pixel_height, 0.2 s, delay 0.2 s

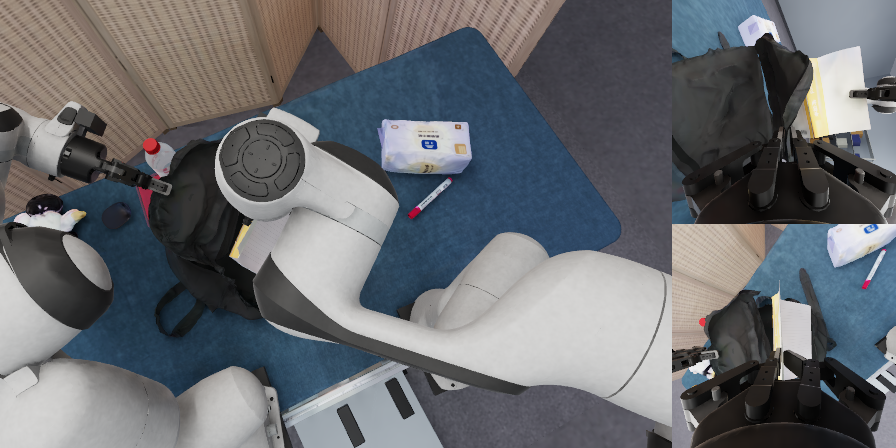R -108 633 232, -15 96 25, 89 24 -38, 7. L -326 742 292, 90 37 -25, 29 -91 -29, 8. Camera 1036, 0 96 28, 100 0 0

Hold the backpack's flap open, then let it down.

R261205339500501499493 L161187293500500500492
